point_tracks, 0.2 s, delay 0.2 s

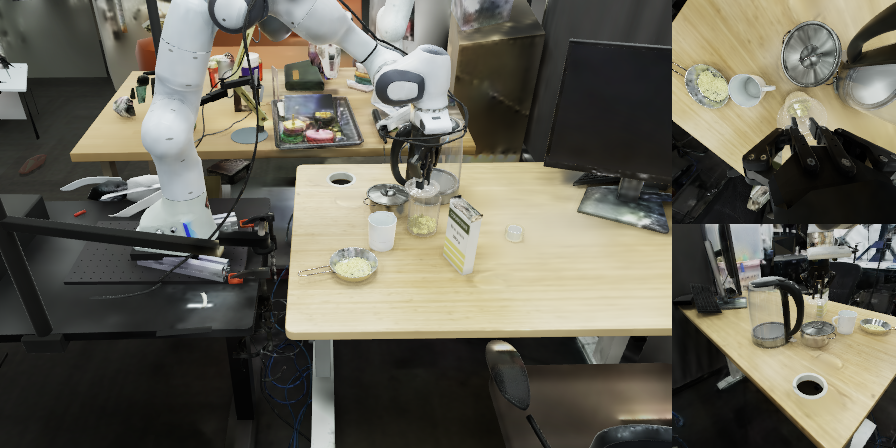R 225 -108 1467, 1 84 55, 59 -45 67, 27. Camera 899, 0 -82 -57
0: (426.3, 139.8, 1.401)
1: (418.3, 186.0, 1.451)
2: (427.2, 178.8, 1.482)

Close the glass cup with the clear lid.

0: (432.9, 136.2, 1.391)
1: (426.5, 180.1, 1.453)
2: (430.0, 176.9, 1.467)
